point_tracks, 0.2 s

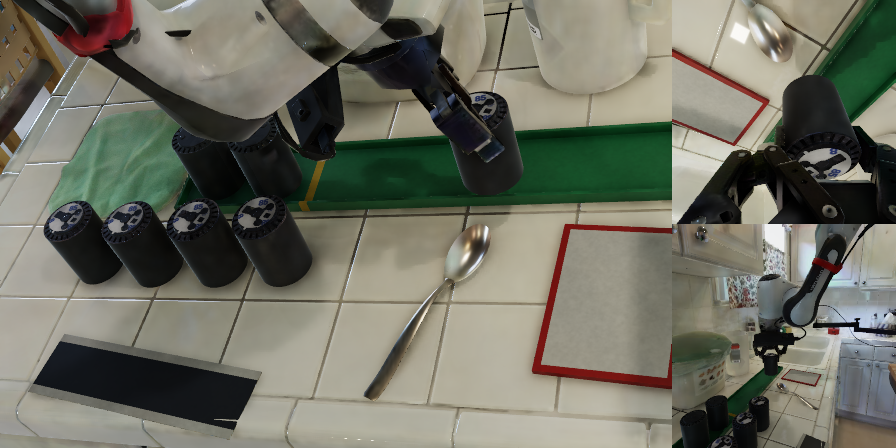R 132 -88 864, 61 48 63, -23 -66 72, 61. Camera 708, -31 -65 -70
0: (405.5, 51.8, 0.788)
1: (494.0, 154.9, 0.835)
2: (464.1, 104.0, 0.893)

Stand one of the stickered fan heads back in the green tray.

0: (443.1, 36.2, 0.785)
1: (520.5, 126.5, 0.848)
2: (503.6, 102.1, 0.877)
